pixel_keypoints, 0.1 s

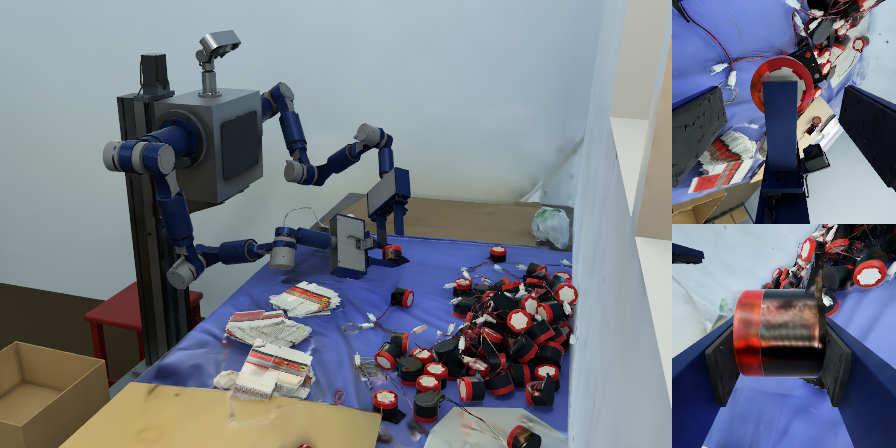R 145 84 1777, 88 21 43, 2 89 -46, 40. L 145 34 1802, 2 88 -47, 46 -42 -78, 76. Camera 868, 0 -94 -34

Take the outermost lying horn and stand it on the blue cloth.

R516535498555535497555561499 L553476494564524495547544492
